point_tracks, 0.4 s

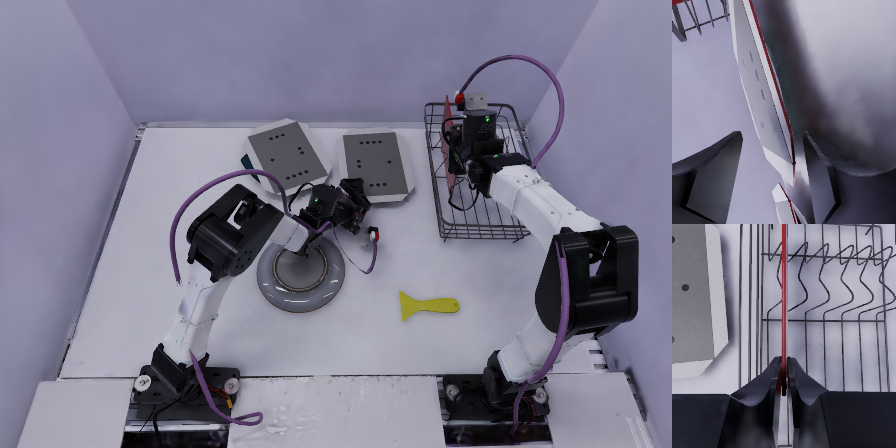R 277 -150 896, 8 -39 92, 99 -5 -11, 3. L 55 -84 1014, 71 -33 62, -28 68 68, 50. Camera 855, 1 -52 -85
0: (469.8, 172.3, 0.787)
1: (452.5, 158.3, 0.898)
2: (462.9, 157.7, 0.895)
10: (323.1, 205.2, 0.940)
11: (353.0, 201.2, 1.038)
12: (361.5, 181.1, 0.991)

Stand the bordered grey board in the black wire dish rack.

0: (469.6, 172.3, 0.787)
1: (453.1, 158.2, 0.898)
2: (462.1, 157.6, 0.896)
10: (323.4, 205.3, 0.939)
11: (353.7, 200.6, 1.035)
12: (361.8, 181.8, 0.990)
